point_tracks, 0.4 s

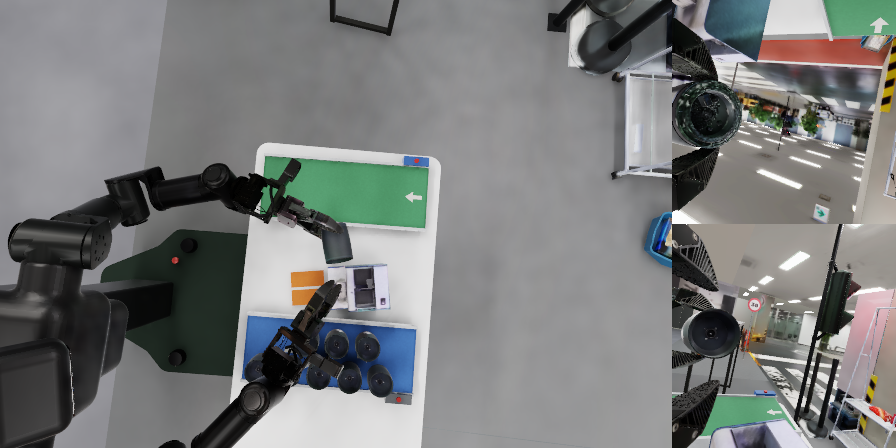R 11 128 992, 56 -82 10, 17 23 96, 94. L 13 31 1015, 90 43 1, 13 -26 -96, 69. Camera 1283, -1 -8 -100
0: (312.9, 317.2, 0.980)
1: (336.5, 273.3, 0.937)
2: (344.0, 278.2, 1.046)
10: (298.2, 215.7, 1.014)
11: (343.9, 232.2, 0.973)
12: (338.7, 240.3, 1.058)

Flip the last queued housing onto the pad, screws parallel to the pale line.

0: (315.8, 312.7, 0.978)
1: (339.4, 268.5, 0.934)
2: (346.6, 273.7, 1.044)
10: (295.6, 219.7, 1.012)
11: (340.1, 238.0, 0.989)
12: (337.4, 242.6, 1.035)
